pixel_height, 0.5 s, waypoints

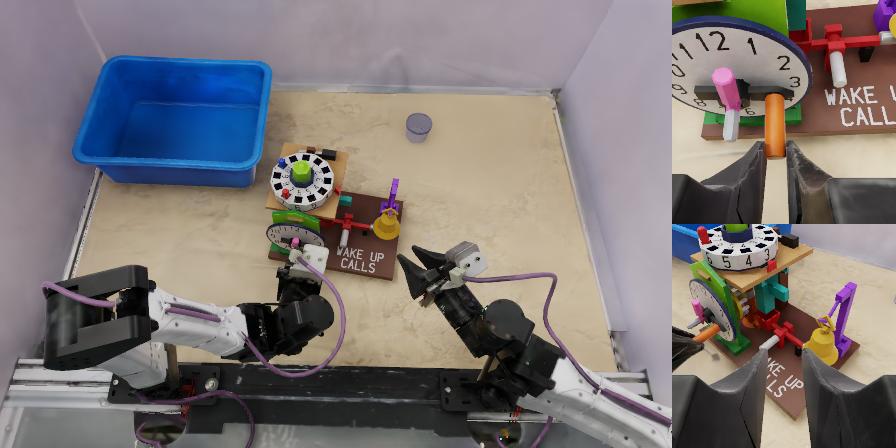R 139 752 346, -54 -6 84, 84 0 54, 24. L -45 872 371, 15 28 95, 98 9 -19, 14. Camera 963, 1 88 47, 100 -2 0

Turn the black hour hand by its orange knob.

R410254210499500499499 L301270074500499504486
